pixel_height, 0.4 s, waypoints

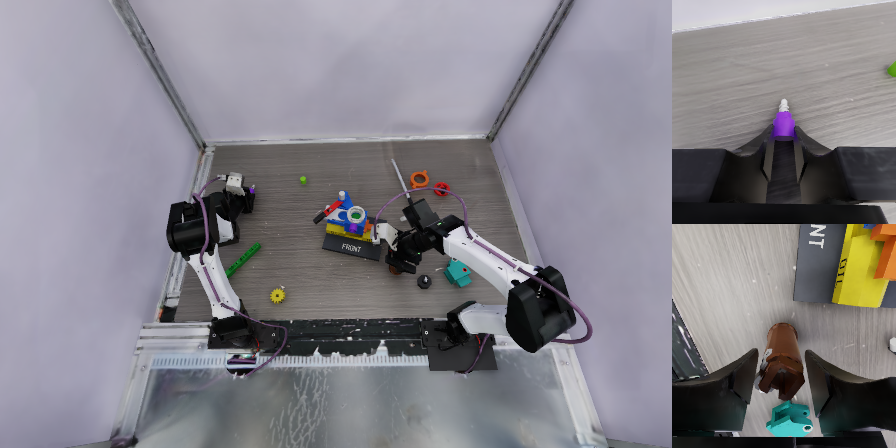R 159 879 364, -49 87 8, 16 0 99, 59. L -343 936 649, 21 25 94, 98 1 -21, 24. Camera 956, -3 87 49, 100 3 0

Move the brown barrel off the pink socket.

R399259084500500500441 L247193071498500522476
